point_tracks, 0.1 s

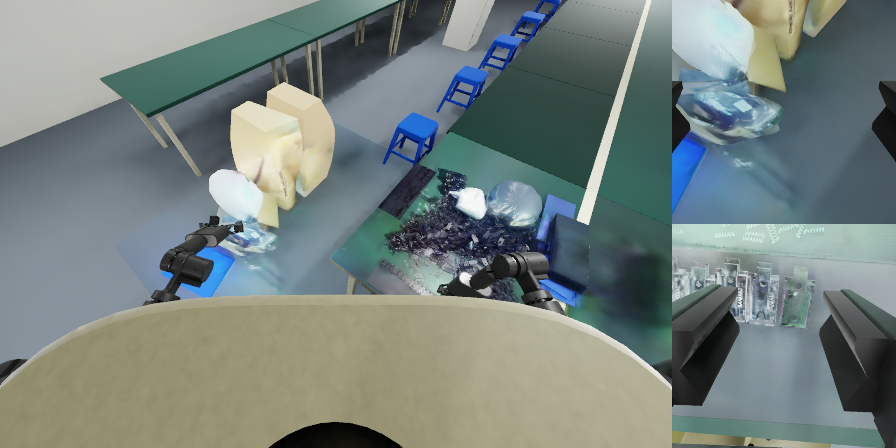R 422 291 861, -1 55 84, 81 50 -32, 38. L -418 -4 893, -3 -28 96, 100 1 3, 78. Base. Camera 936, 0 -54 -84
0: (463.0, 291.7, 0.761)
1: (440.5, 296.6, 0.870)
2: (455.4, 305.9, 0.852)
10: (214.2, 232.6, 0.778)
11: (241.7, 223.0, 0.895)
12: (216.4, 222.9, 0.892)
base: (0.000, 0.000, 0.000)

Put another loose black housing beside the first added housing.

0: (462.5, 291.2, 0.763)
1: (439.9, 296.0, 0.873)
2: (455.1, 305.4, 0.854)
10: (214.1, 232.7, 0.778)
11: (241.7, 223.0, 0.895)
12: (216.4, 222.9, 0.892)
